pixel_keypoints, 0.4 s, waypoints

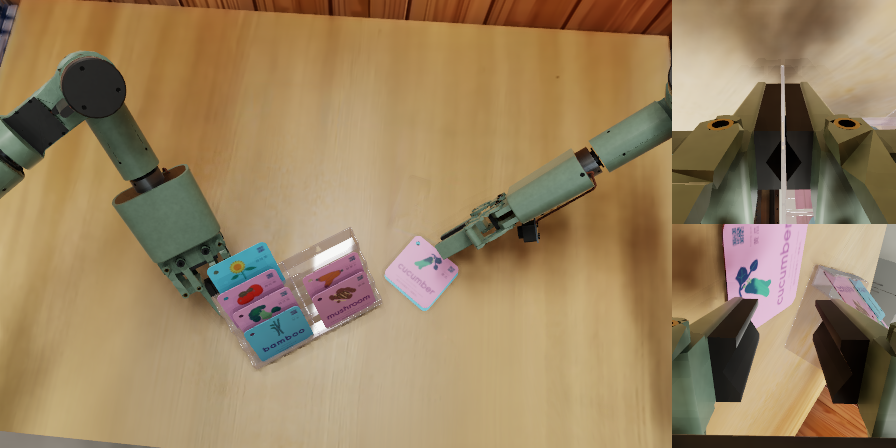R 159 26 750, -75 50 42, -34 25 -91, 28. L -159 105 753, 34 79 51, 89 -45 10, 2. Camera 781, -3 -28 -96

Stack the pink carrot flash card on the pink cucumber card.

R677436431608505458609544450 L345512500393608500381617500
